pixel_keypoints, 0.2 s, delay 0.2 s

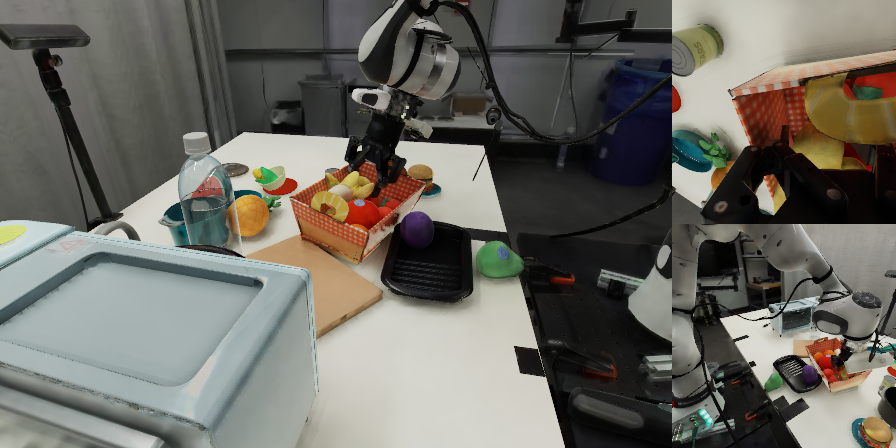R 60 -80 866, -32 87 36, 72 47 -50, 67. Camera 439, -1 -87 -49

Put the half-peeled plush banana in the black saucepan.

R545370500512436499539458503
